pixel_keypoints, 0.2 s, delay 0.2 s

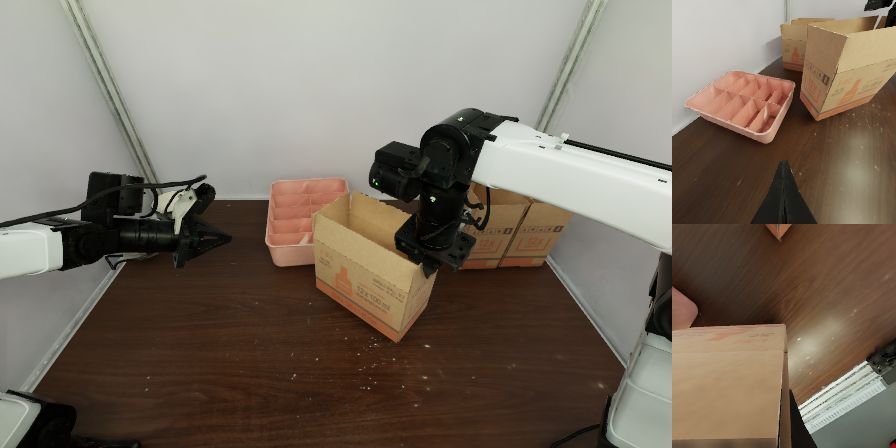R 155 80 512, 10 69 71, 75 42 -51, 2. L -218 28 596, 79 6 62, 48 58 -66, 0. Camera 582, 0 -77 -64

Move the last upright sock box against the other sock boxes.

R627506474614579469622589467 L320521498391531492390522493
